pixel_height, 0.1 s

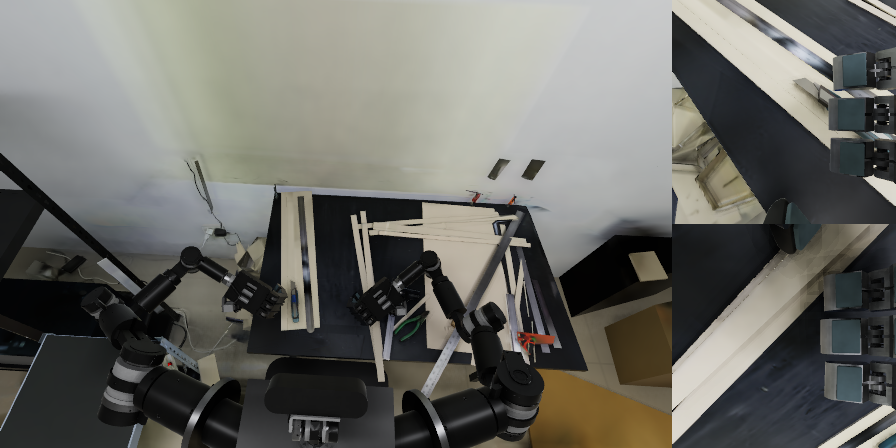R 160 1324 461, -7 88 47, 100 5 5, 29, tips -111 -66 130, -101 -102 129, -77 -120 128, -54 -138 121. L -256 1254 462, -4 87 50, 99 -2 11, 43, tips -110 65 132, -108 113 133, -85 132 132, -62 152 125. Camera 1340, 2 84 54, 100 -2 0

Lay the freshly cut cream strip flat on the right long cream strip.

R372308019500501500499t500501501m501501500 L260301086500500500499t500501500i500500500m500501500r500501500
